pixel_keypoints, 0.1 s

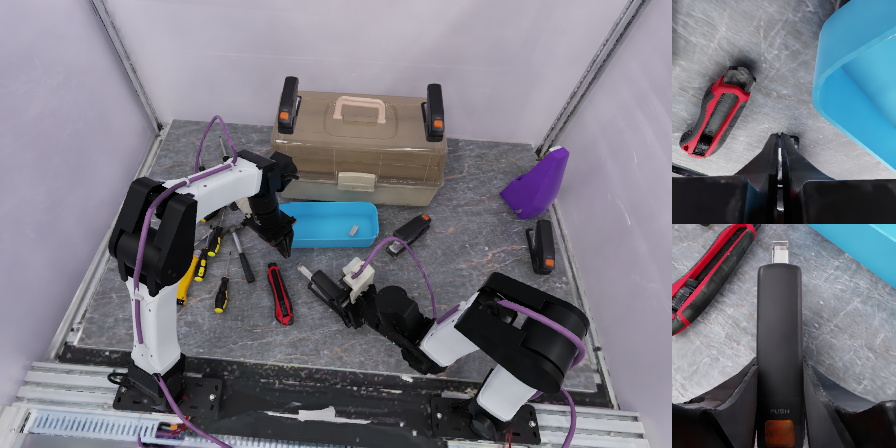R 3 157 863, -71 -36 61, 67 -61 42, 29. L -120 63 913, 1 61 79, 65 -61 45, 0. Camera 854, 1 -55 -83

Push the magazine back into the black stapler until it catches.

R544649500498612507505603493 L448506512459551507453559508
